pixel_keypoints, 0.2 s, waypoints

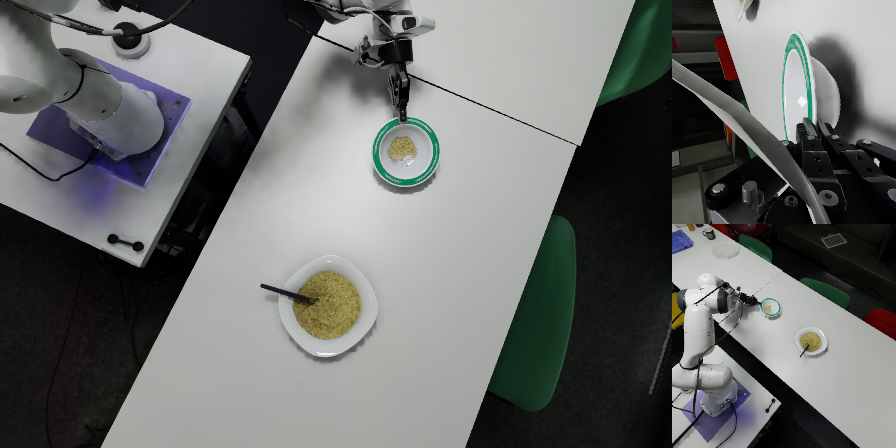R 156 -249 801, 15 96 25, -3 -25 97, 5. Camera 829, 0 -15 -99

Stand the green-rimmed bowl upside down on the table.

R565241432568329439566330432
